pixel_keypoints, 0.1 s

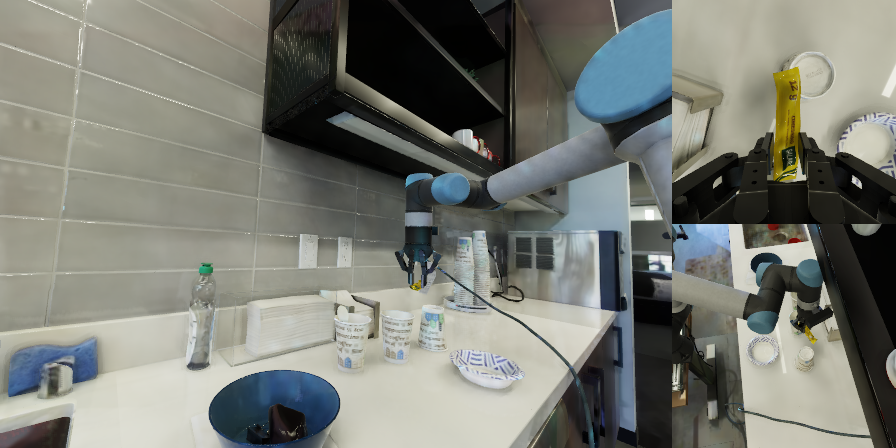R 235 162 779, -2 100 -1, 87 1 -49, 23. Camera 288, 5 -100 8

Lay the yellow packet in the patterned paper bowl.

R608548396602614397610616412
